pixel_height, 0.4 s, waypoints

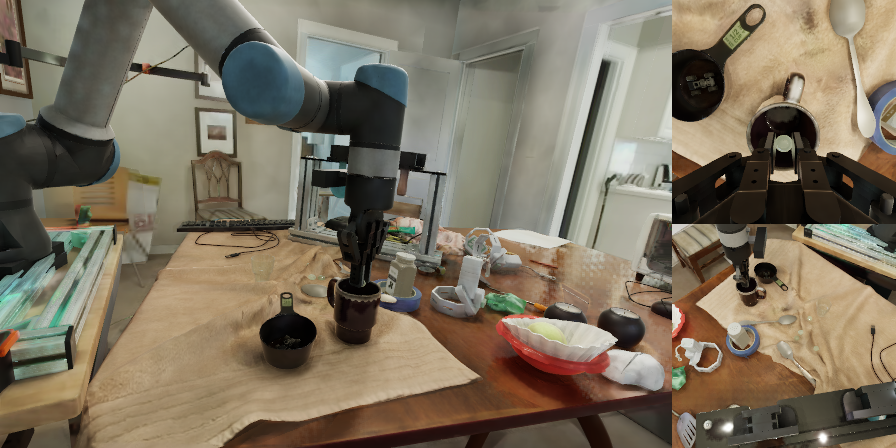R 57 189 499, 0 100 0, 55 0 83, 15. Camera 302, 2 22 97, 100 -9 0

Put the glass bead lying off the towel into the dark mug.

R359289084500500500485
